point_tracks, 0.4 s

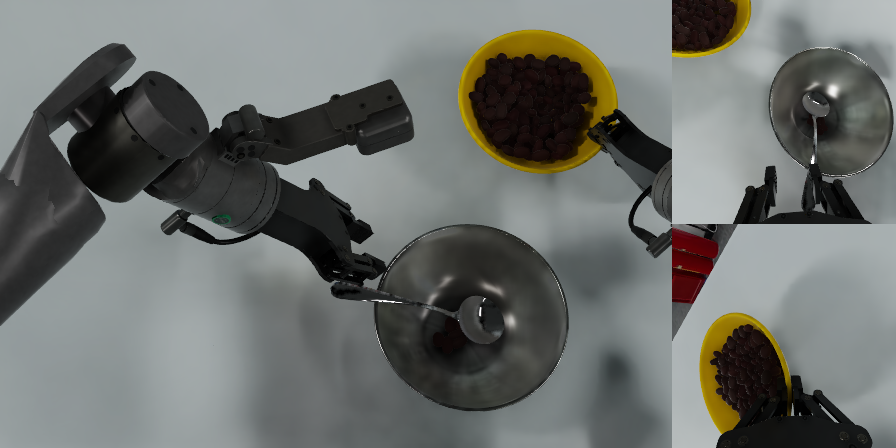R 246 -82 934, -25 -36 90, 65 62 43, 5. L 25 21 851, 62 30 73, 29 77 -57, 31. Camera 895, 0 -39 -92
0: (673.8, 176.5, 0.826)
1: (594.7, 127.1, 0.928)
2: (608.9, 144.6, 0.939)
10: (271.0, 204.5, 0.764)
11: (375.1, 273.8, 0.837)
12: (356.2, 226.0, 0.866)

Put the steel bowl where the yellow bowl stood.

0: (673.7, 176.5, 0.826)
1: (595.9, 128.7, 0.929)
2: (607.5, 143.0, 0.938)
10: (276.3, 204.6, 0.776)
11: (390.6, 261.8, 0.843)
12: (362.7, 222.2, 0.877)
